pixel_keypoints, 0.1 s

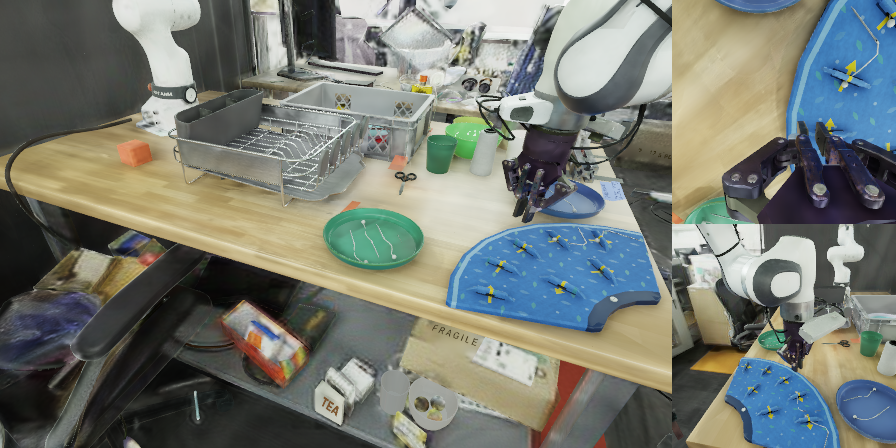R 346 -21 696, -2 84 55, 49 49 -73, 16. Camera 414, 2 -84 -54

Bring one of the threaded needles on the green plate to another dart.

R669392502649478501655490501
